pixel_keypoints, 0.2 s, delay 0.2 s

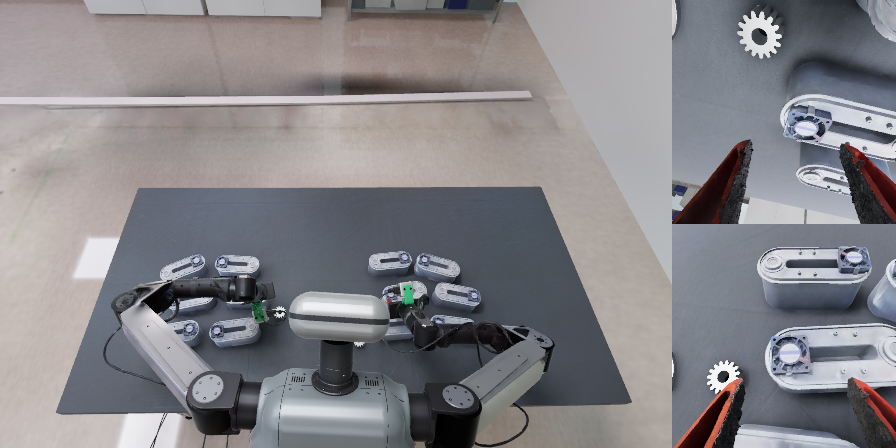R 203 249 1256, -18 -25 95, 98 -11 15, 59. L -245 229 1261, 2 23 97, -98 21 -3, 58. Camera 1303, 2 -57 -82

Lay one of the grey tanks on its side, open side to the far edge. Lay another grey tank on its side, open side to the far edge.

R573639504550615504570610503 L417597504412603504437598504
